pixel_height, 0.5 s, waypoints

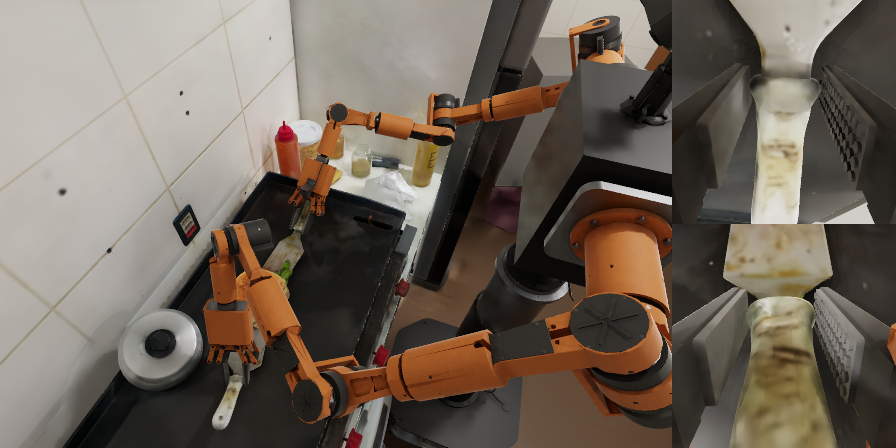R -102 840 685, -33 73 -59, -87 0 49, 34. L -212 849 280, -2 91 -41, 100 1 -3, 35. Camera 1072, 0 77 64, 100 0 0

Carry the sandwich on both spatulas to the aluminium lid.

R297230232500500500466 L239364224501501501465
